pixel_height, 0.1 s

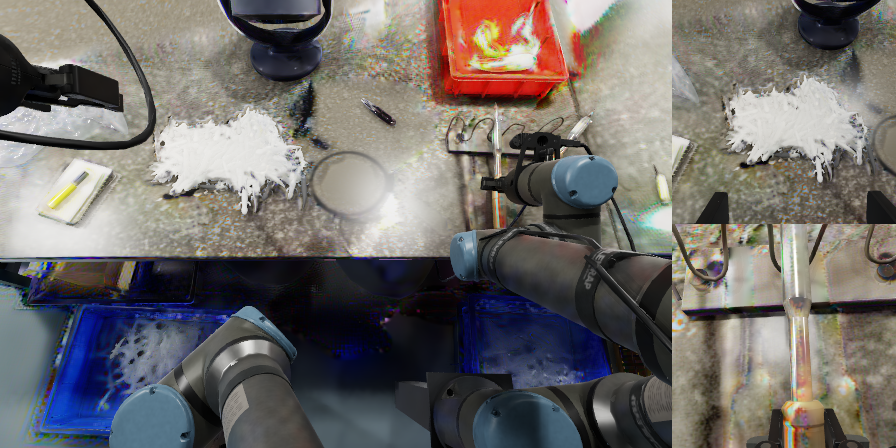R 358 733 383, 5 89 46, 100 0 -9, 28. L -311 353 300, 3 88 47, 100 -2 -3, 87. Camera 769, -1 93 37, 100 1 0

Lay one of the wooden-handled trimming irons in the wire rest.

R498186032494500501517
